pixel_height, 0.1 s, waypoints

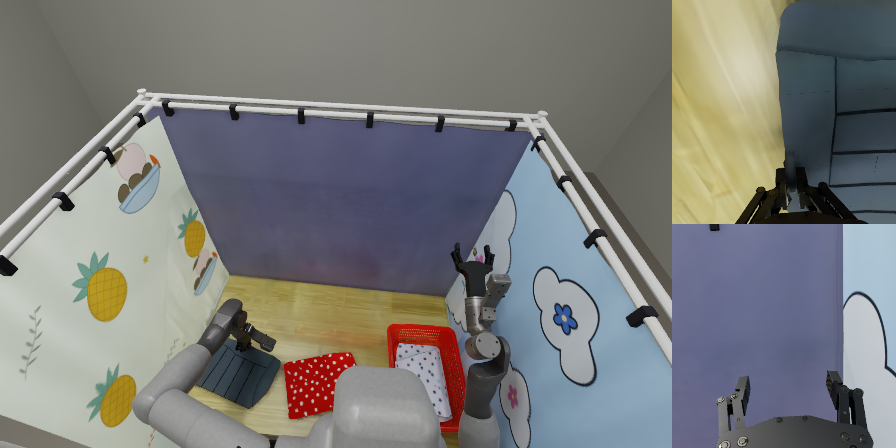R 385 697 569, 8 -31 95, 100 0 -8, 72. L -313 1233 518, 1 100 4, -34 4 -94, 10. Camera 1283, 1 73 68, 100 -2 0

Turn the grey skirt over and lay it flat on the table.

R472248586500500500500 L243327089508494498490
